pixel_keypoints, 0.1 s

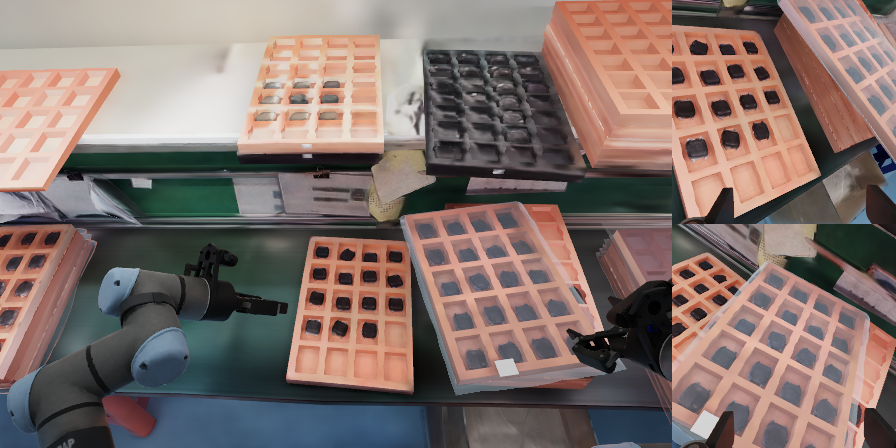R 431 158 704, -11 -7 99, 81 -59 5, 88. L -130 169 859, 67 21 71, 72 -1 -69, 88. Camera 1138, -5 -64 -76

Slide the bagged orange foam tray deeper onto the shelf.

R813676500729666500776611499 L437607530504615463485611494
